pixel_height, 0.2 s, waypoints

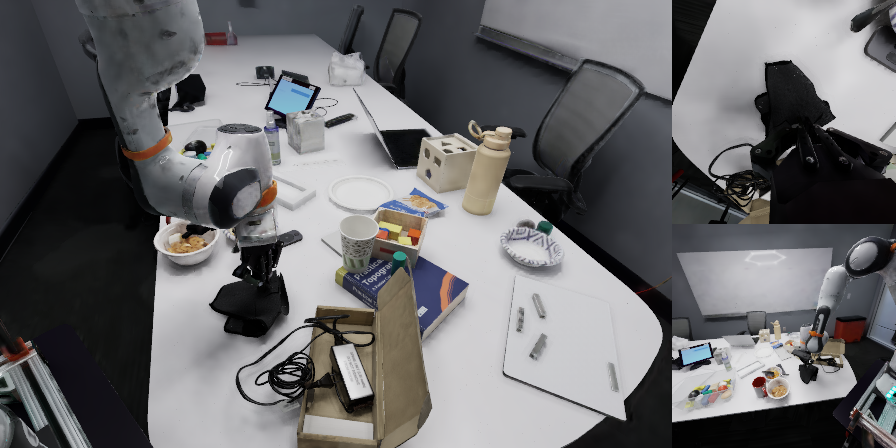R -136 569 554, 2 100 -1, 51 0 86, 9. Camera 634, 2 59 81, 100 -3 0

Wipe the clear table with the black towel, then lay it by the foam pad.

R264285063500499502491
